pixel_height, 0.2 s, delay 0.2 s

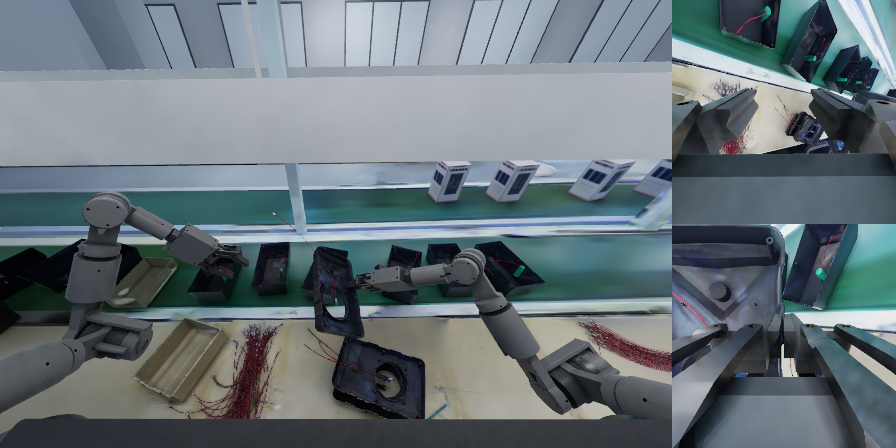R 51 620 429, -68 65 34, 72 68 15, 3. L -328 559 452, 52 84 14, 80 -54 25, 57. Base. Camera 901, -1 64 77, 100 1 0

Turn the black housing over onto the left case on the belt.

R340271286474527537497 L263260350493481456502 B500500500
